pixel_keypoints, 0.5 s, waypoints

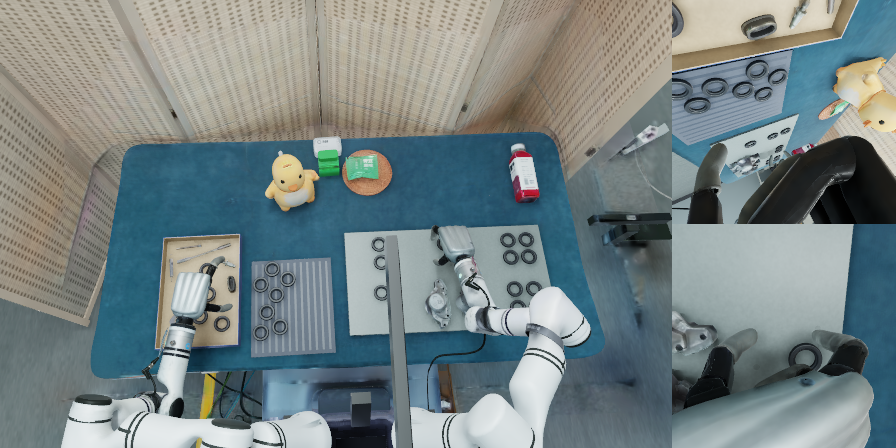R 282 72 1352, -20 31 93, -6 -95 30, 55, tips 24 92 124, 19 137 143, -2 80 88, -16 86 79, -35 85 78. L -283 147 1190, 59 -15 79, -16 -98 -7, 102, tips -9 63 143, -4 154 153, 10 74 84, 22 85 73, 39 88 65. Camera 1342, 0 -36 -93

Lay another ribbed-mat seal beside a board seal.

R544556474545588481527552476t500501499 L347607500383550500391625500t500500500
